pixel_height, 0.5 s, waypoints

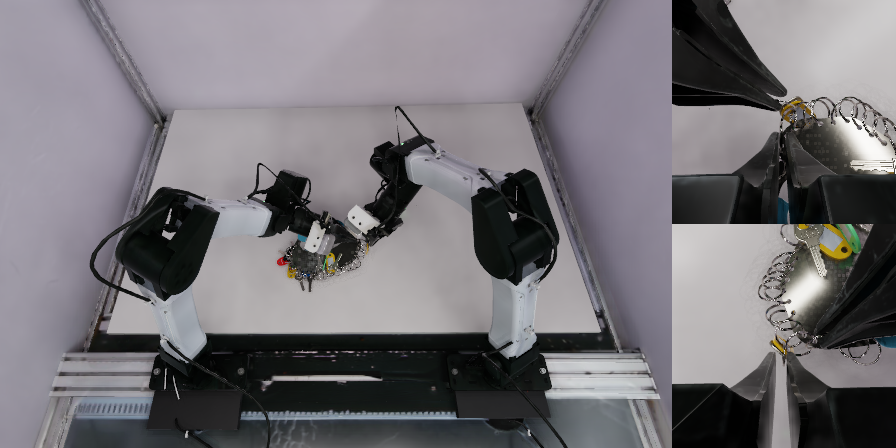R 56 767 390, -51 75 -42, -71 -9 70, 3. L 14 768 397, 92 29 -25, -38 56 -74, 2. Camera 853, -3 87 49, 100 3 0

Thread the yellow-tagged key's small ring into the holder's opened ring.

R370240090498500502497 L352237086501500500498
